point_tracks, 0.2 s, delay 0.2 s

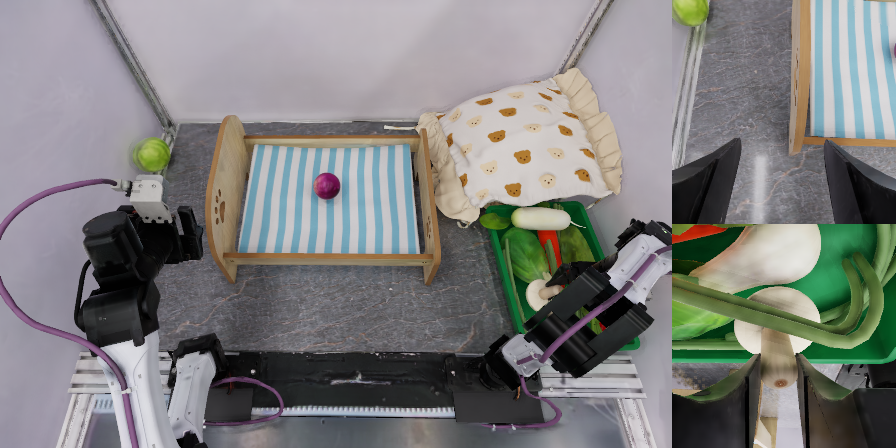R 472 145 872, -5 44 90, -4 90 -44, 28. L -289 9 751, 3 -56 83, 100 0 -3, 67. Camera 949, -3 -50 -87
0: (590.7, 273.4, 0.764)
1: (554.1, 281.1, 0.882)
2: (558.5, 302.6, 0.861)
10: (153.6, 271.5, 0.651)
11: (202.7, 228.8, 0.749)
12: (156.3, 228.7, 0.752)

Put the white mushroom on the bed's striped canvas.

0: (604.9, 277.4, 0.748)
1: (549.0, 281.3, 0.857)
2: (550.1, 290.8, 0.851)
10: (153.6, 271.6, 0.651)
11: (203.0, 228.9, 0.749)
12: (156.1, 228.7, 0.752)
